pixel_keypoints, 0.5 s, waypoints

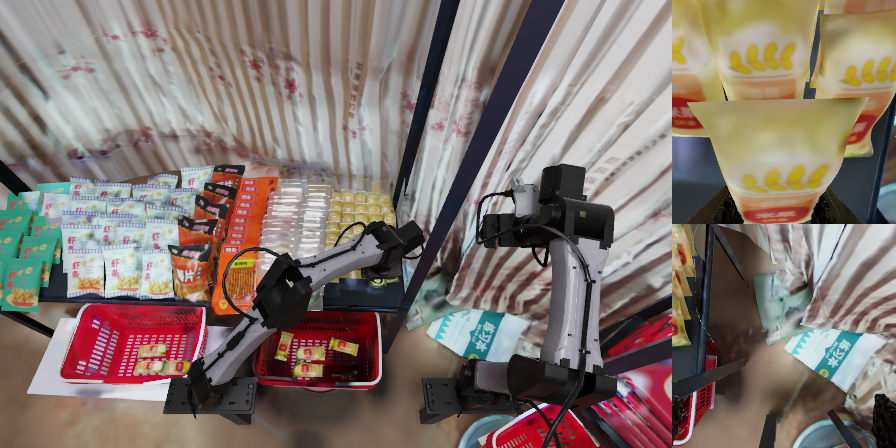R 365 22 796, -4 11 99, 100 1 3, 94. L 116 135 1014, 2 37 93, 100 -5 -1, 33. Camera 1415, 2 -56 -83

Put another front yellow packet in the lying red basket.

R698507500639515500693515500 L533543436538564443521565442
